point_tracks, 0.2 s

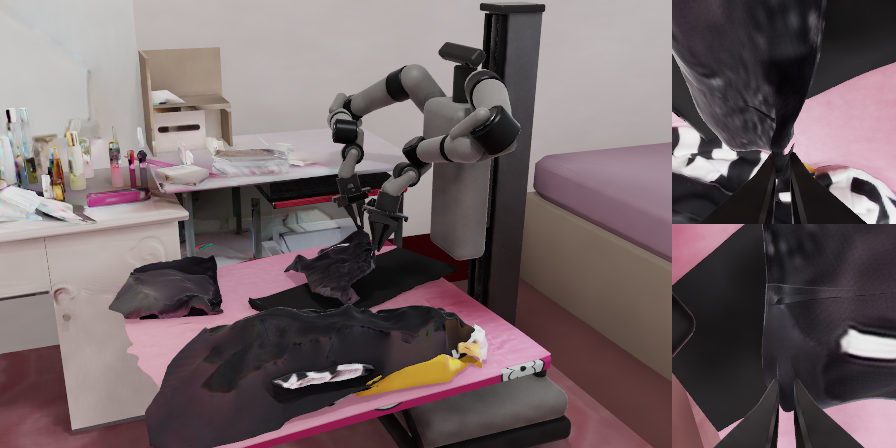R 63 4 1985, 26 96 11, -96 26 -5, 9. L 100 55 1832, -23 97 11, 95 20 25, 9. Camera 825, 0 -94 -34
0: (348.1, 181.6, 1.973)
1: (365.0, 224.0, 1.986)
2: (354.4, 226.9, 1.985)
10: (388.7, 198.9, 1.819)
11: (382.3, 247.7, 1.836)
12: (371.3, 245.5, 1.829)

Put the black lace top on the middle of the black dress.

0: (354.9, 192.6, 1.983)
1: (370.6, 234.9, 1.996)
2: (363.4, 237.0, 1.995)
10: (394.5, 210.4, 1.829)
11: (386.1, 258.5, 1.845)
12: (378.5, 256.9, 1.840)
